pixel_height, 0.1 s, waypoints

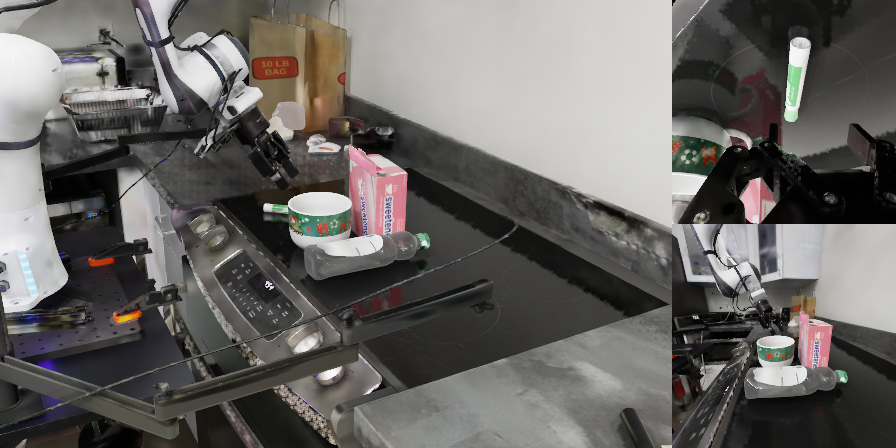R -97 512 1438, 58 81 -11, 21 -1 98, 70. Camera 584, 0 39 92, 100 0 0

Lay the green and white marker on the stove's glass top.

R284153136499499503519
